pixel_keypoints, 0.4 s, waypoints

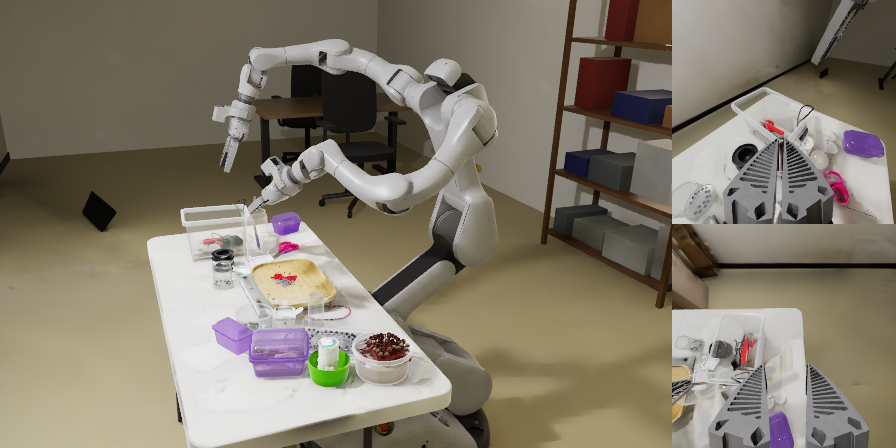R -402 -213 2270, -33 92 22, -34 -33 88, 71. L -280 -50 2090, -65 41 64, 58 -29 76, 6. Camera 856, 0 -94 -34

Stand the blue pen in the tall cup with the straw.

R400366500393419498388407502 L438456501419479499415481502
